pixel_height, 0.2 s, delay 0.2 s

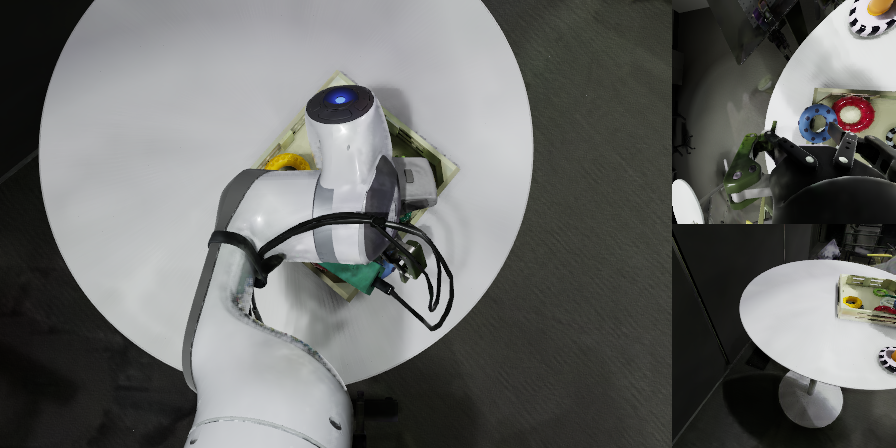R 71 820 36, 20 88 -43, -75 42 51, 88. Camera 963, 0 99 12, 100 0 0

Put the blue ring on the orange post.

R389229094496521475500
